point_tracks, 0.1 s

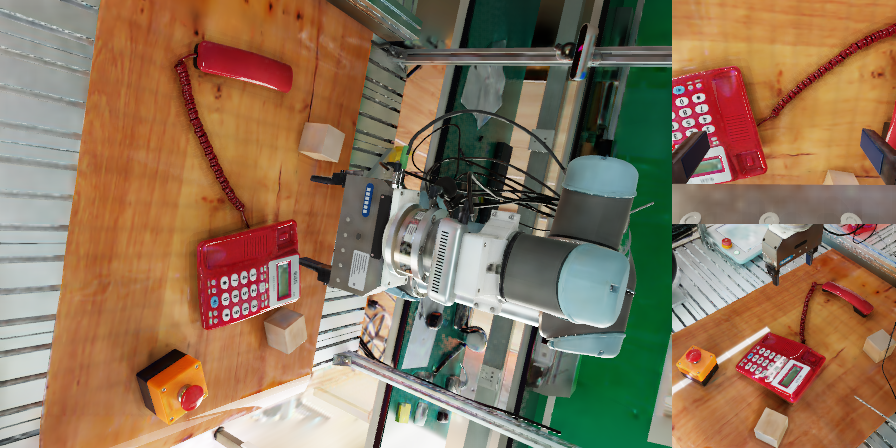R -33 -5 676, -80 -19 57, 15 -98 -12, 108. Camera 643, 79 19 -58
0: (386.2, 238.7, 0.607)
1: (305.5, 265.5, 0.683)
2: (318.9, 175.0, 0.668)

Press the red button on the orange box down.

0: (367.5, 263.7, 0.605)
1: (289.1, 287.7, 0.682)
2: (301.2, 197.5, 0.665)
